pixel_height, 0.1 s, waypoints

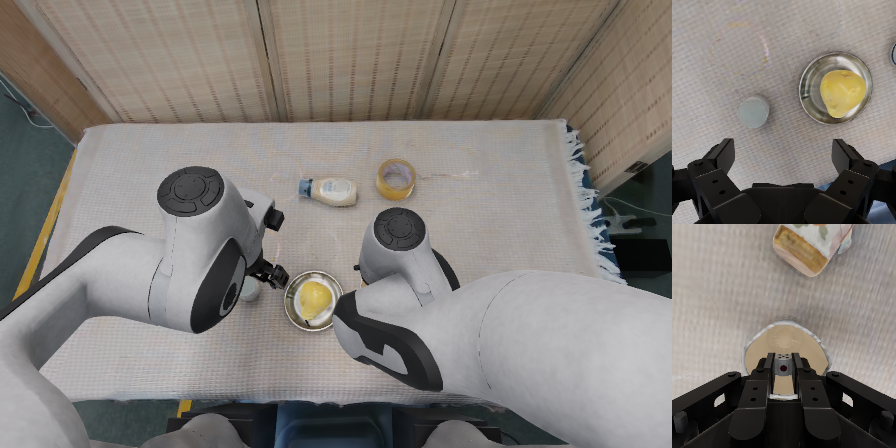R 80 790 193, -1 100 1, 19 1 -98, 15. L -155 678 187, 0 100 0, 92 0 -38, 85. Camera 879, 0 92 39, 100 0 0

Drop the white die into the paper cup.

R376287072500499499485 L254274201500499500501
